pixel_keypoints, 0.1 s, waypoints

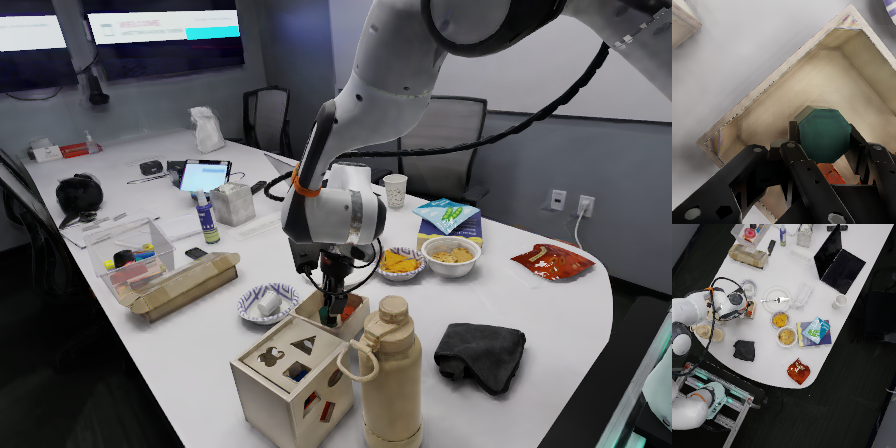R -15 202 862, -13 92 37, -21 -39 90, 38. Camera 592, -9 -90 -43

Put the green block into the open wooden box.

R498568507491640527489632488
